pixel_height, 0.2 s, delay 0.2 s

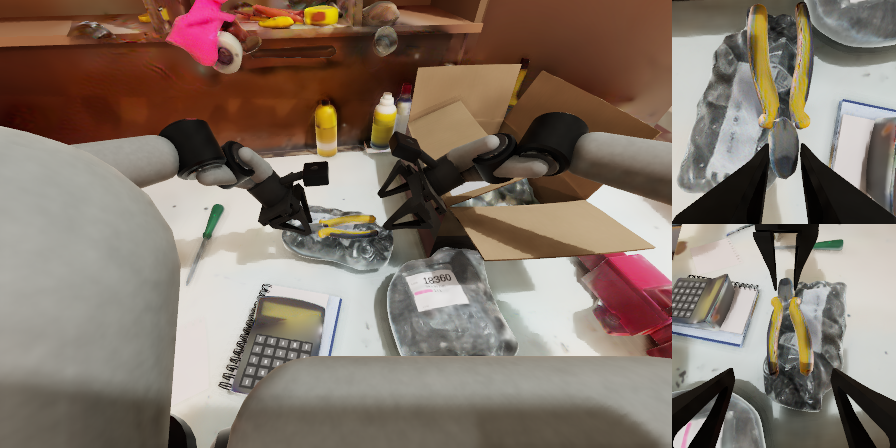R 93 344 375, -76 65 -1, 0 1 100, 85. L -61 391 378, 53 85 0, 1 -1 -100, 28. Base. Camera 517, 0 72 70, 100 0 0

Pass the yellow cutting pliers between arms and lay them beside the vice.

R374216150500497501501 L306225126500500500472 B500500500
